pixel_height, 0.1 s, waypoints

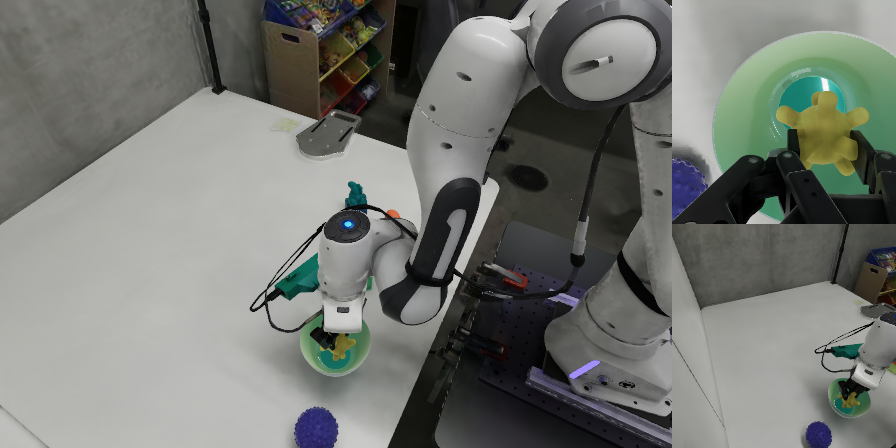R 3 808 396, -4 100 -4, 69 5 72, 42. Camera 892, 0 75 66, 100 0 0

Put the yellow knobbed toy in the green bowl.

R333341066499500501460
